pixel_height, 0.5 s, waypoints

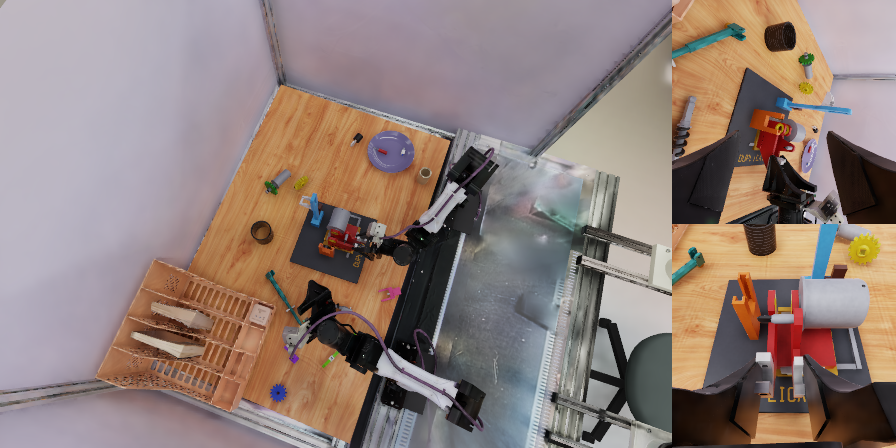R 70 1257 332, -93 23 28, 29 1 96, 40. L -66 1127 142, -66 46 59, -7 -83 56, 84. Camera 1349, 0 95 30, 100 0 0

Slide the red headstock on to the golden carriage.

R354242094500501500460 L312296221500500500501
